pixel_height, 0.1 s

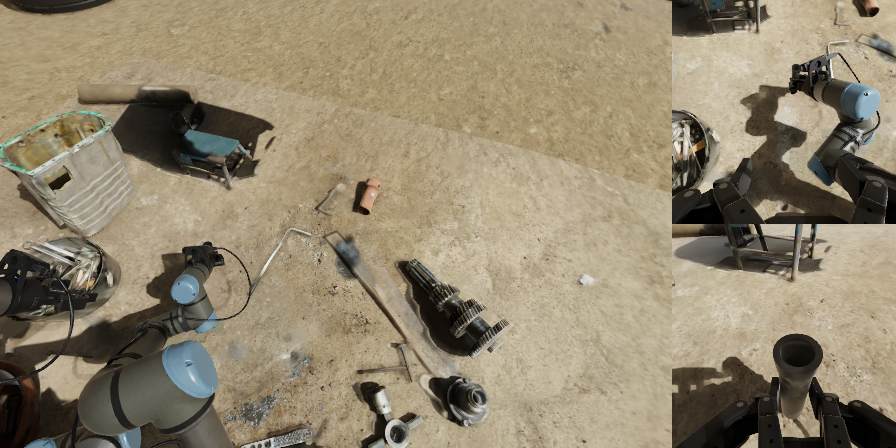R -488 1071 580, -12 64 76, 99 5 11, 35. L -642 743 301, 17 88 45, 93 1 -38, 87. Camera 1171, 0 83 56, 100 0 0

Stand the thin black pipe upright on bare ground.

R207257101505496495466 L082290428500500500501
